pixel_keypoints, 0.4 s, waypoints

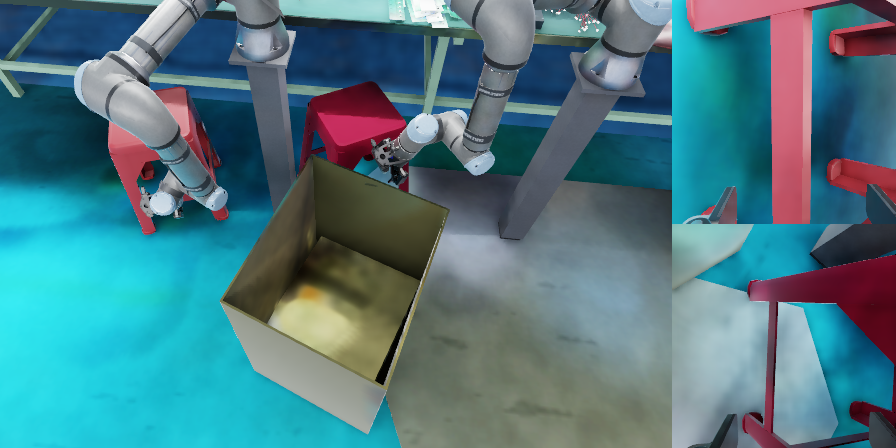R 164 -184 1501, -26 27 93, -42 -90 14, 87. L -607 -102 1689, -19 -13 97, -18 -97 -17, 87. Camera 1555, 1 -56 -83

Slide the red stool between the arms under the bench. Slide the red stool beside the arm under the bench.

R572450581565481580553441574 L338464500339440500346481500
